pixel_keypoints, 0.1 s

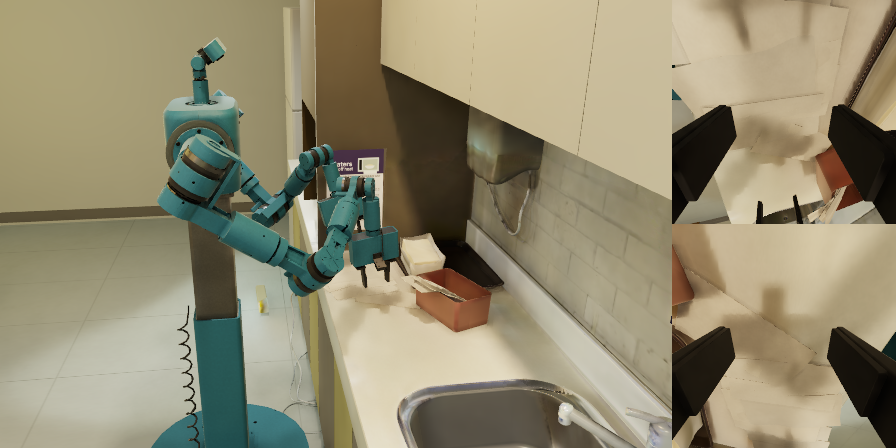R 119 166 1837, 8 90 42, -94 21 -27, 64. L 51 51 2046, 28 94 20, 93 -32 18, 61. Camera 884, 0 -94 -34

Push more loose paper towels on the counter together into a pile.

R537531504553579504525589503 L505472503525518505505528505
